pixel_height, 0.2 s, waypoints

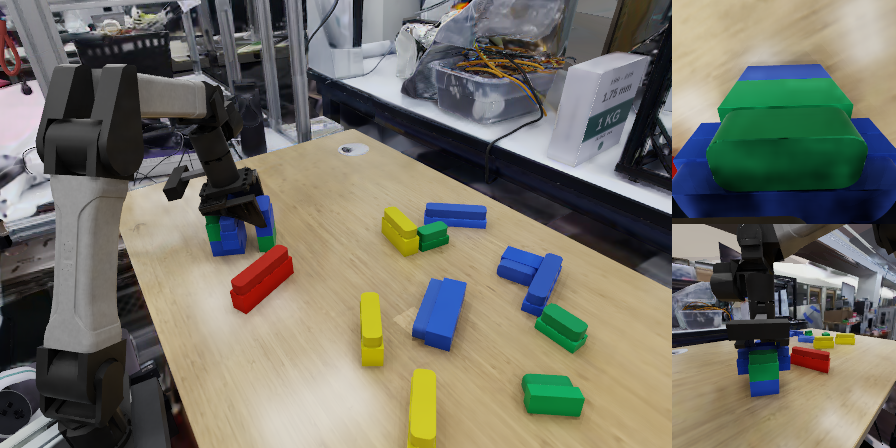R -165 441 710, 18 98 1, -9 0 100, 60. Camera 514, -3 55 83, 100 5 0

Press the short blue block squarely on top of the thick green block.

R263215072500501500464
